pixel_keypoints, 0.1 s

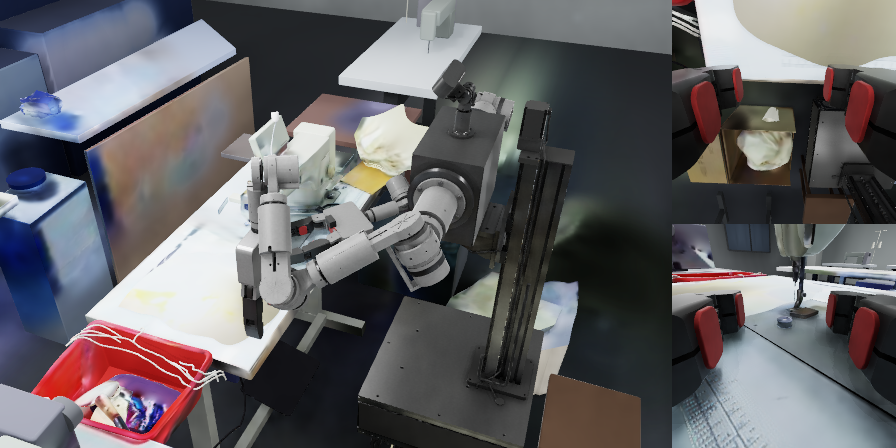R -168 72 2018, -91 31 -26, -39 -52 76, 106. L -189 248 1678, -1 82 57, 39 -52 76, 106. Camera 1363, 0 -83 -56

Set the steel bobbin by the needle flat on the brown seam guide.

R482516501455550500442518500 L428586500441615500419660500
